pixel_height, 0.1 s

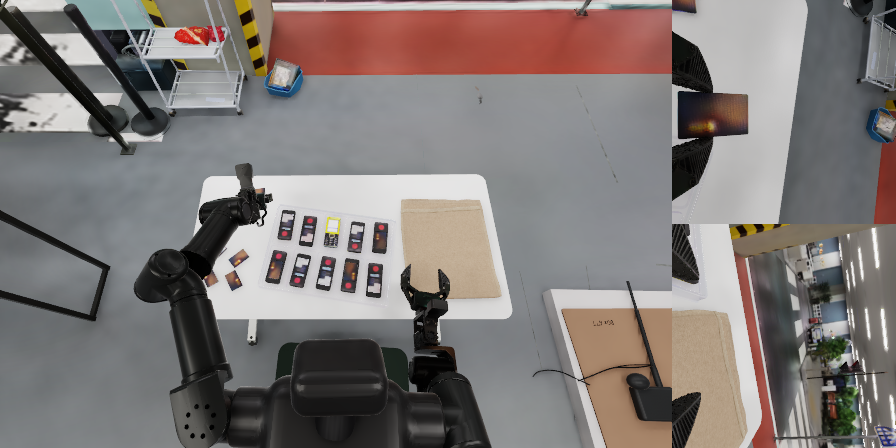R 280 1104 362, 13 12 98, 98 12 -14, 95. L -299 1098 610, -9 82 57, 99 0 17, 43. Camera 1243, -1 91 42, 100 2 0

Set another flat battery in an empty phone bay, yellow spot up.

L267203126498506498490
